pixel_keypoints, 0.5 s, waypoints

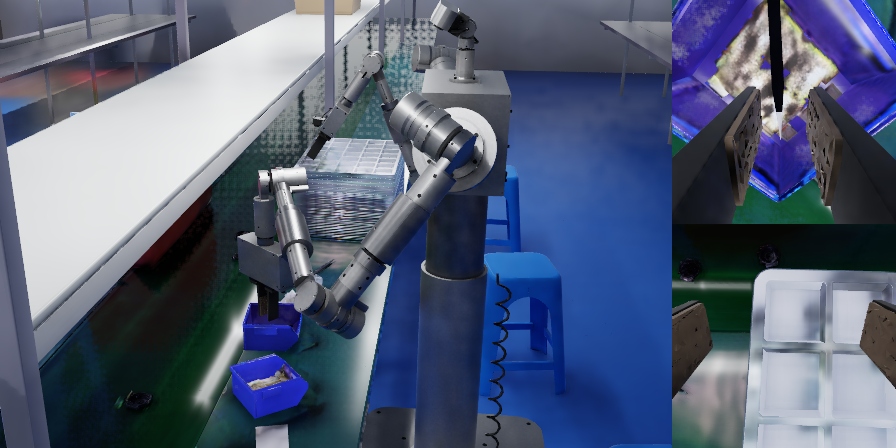R -61 -213 2304, -54 76 35, 12 -35 93, 78. L -148 192 1752, 1 94 35, 66 25 -70, 23. Camera 854, 0 -94 -34

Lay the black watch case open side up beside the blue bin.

R501339500476396500481383500 L422539422433612444422601441
